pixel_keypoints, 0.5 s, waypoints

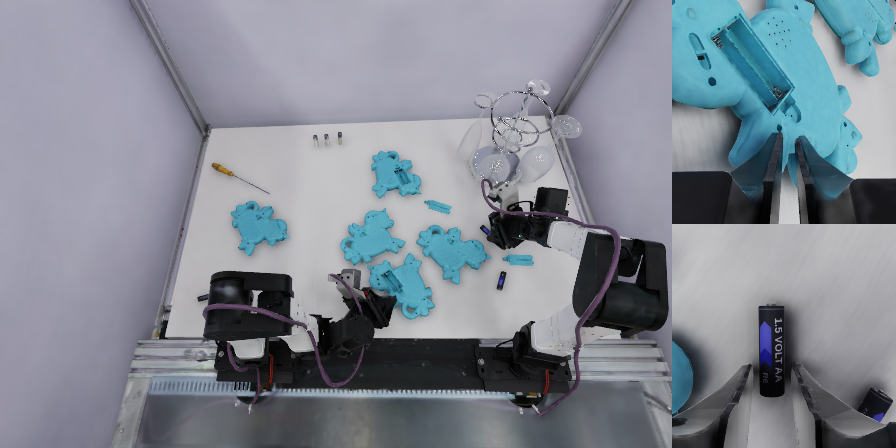R 422 27 1001, -34 -11 93, 82 -52 24, 23. L 129 181 908, 57 -56 60, 65 -14 -74, 8. Camera 934, -6 -49 -87

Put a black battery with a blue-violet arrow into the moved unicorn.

R697520460656518467661513463 L522668519553618523541617526
